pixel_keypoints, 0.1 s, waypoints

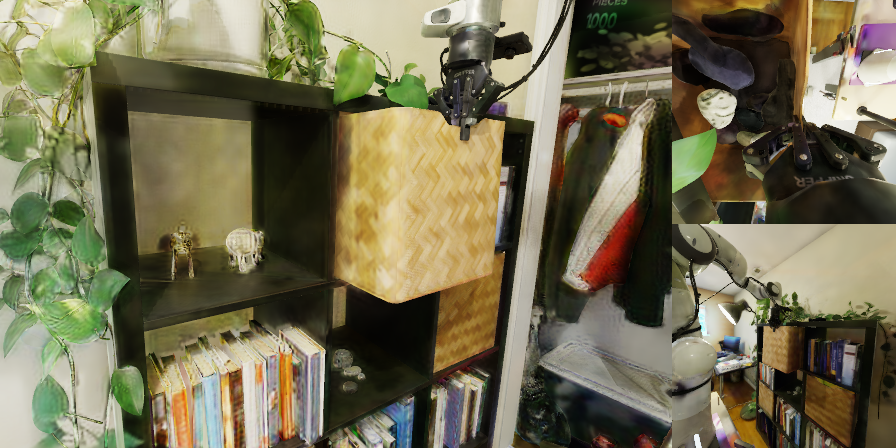R 229 -163 651, -3 98 18, 61 16 -78, 6. Camera 257, 3 -98 -19

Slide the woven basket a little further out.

R631254503620359501629358508
